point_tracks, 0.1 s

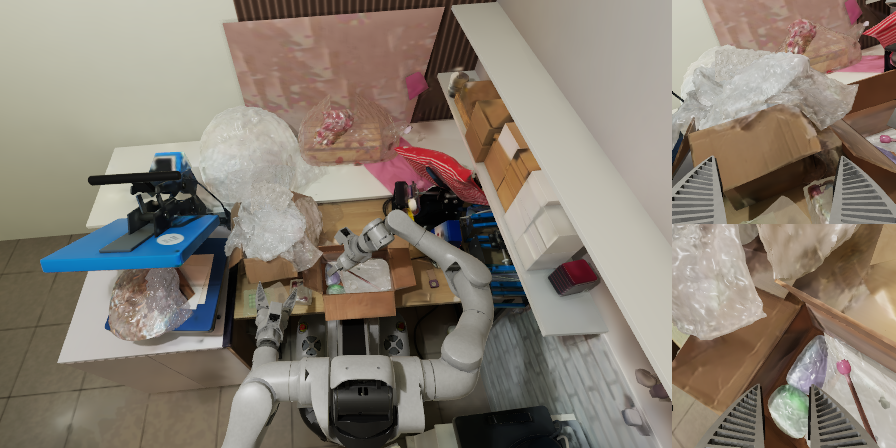R -3 178 1354, -39 45 80, 73 -38 57, 46. L -208 230 1258, -1 -57 82, 96 21 16, 118. Camera 1359, -3 -56 -83
0: (348.5, 258.9, 1.257)
1: (328.9, 274.3, 1.335)
2: (341.6, 266.5, 1.372)
10: (273.2, 314.6, 1.159)
11: (296.7, 291.9, 1.269)
12: (258.3, 284.8, 1.246)

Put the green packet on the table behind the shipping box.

0: (348.1, 259.2, 1.256)
1: (328.6, 277.7, 1.327)
2: (343.7, 267.1, 1.374)
